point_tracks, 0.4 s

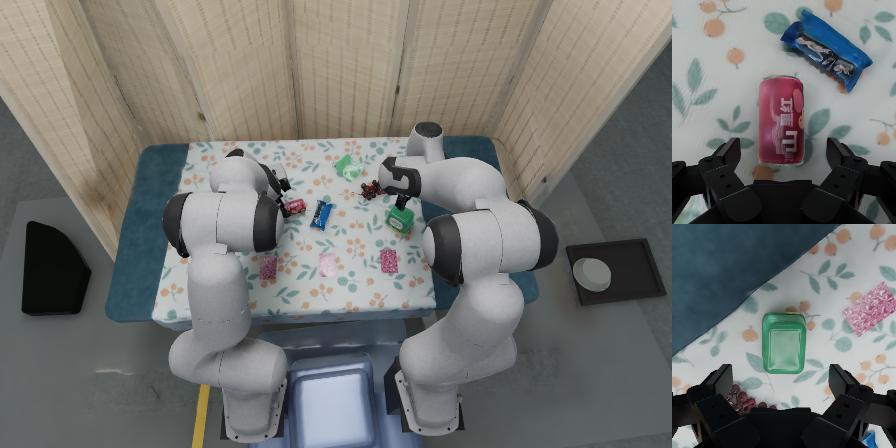R 234 -82 1307, 0 49 87, -59 71 -40, 85. L -183 -64 1404, 31 36 88, 36 81 -46, 78. Camera 1264, 1 -49 -87
0: (414.6, 177.1, 1.202)
1: (416.4, 188.0, 1.328)
2: (399.7, 210.0, 1.286)
10: (267.7, 190.6, 1.298)
11: (287.9, 216.8, 1.381)
12: (279.3, 194.7, 1.426)

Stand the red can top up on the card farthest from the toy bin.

0: (414.6, 177.1, 1.202)
1: (416.4, 188.0, 1.328)
2: (399.7, 210.1, 1.286)
10: (270.9, 192.8, 1.319)
11: (290.8, 218.3, 1.402)
12: (282.2, 196.3, 1.447)
